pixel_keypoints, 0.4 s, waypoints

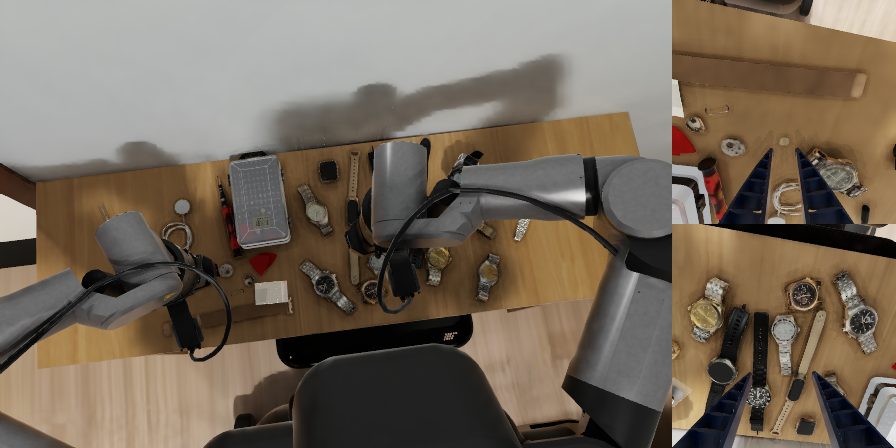R 74 26 954, 0 22 98, -96 29 -6, 59. L -258 103 1000, 0 21 98, -95 31 -6, 22. Camera 1031, 0 -22 -97

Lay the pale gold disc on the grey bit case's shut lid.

R549499500566511500520533500 L341575523350593521369585520
